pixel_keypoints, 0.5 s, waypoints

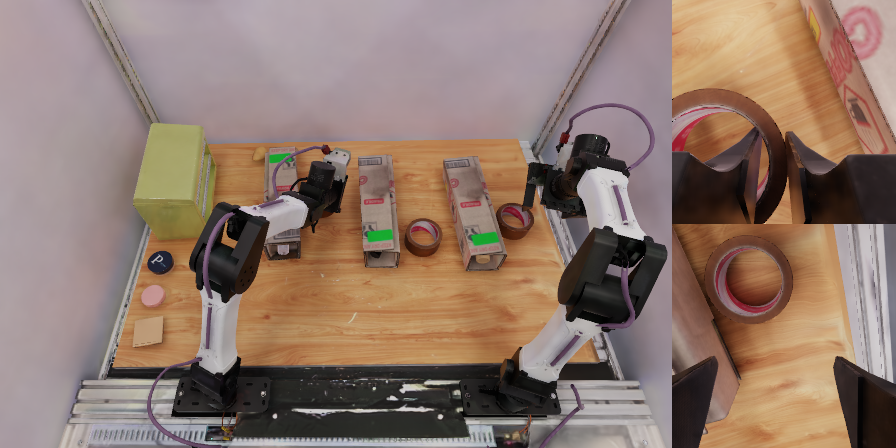R 499 -37 974, 13 9 99, 97 20 -15, 87. L -2 -73 1104, 32 -30 90, 92 31 -22, 19. Camera 951, -2 -55 -83

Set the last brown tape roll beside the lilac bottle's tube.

R729466500682471500733484499 L484477497504460498497457494
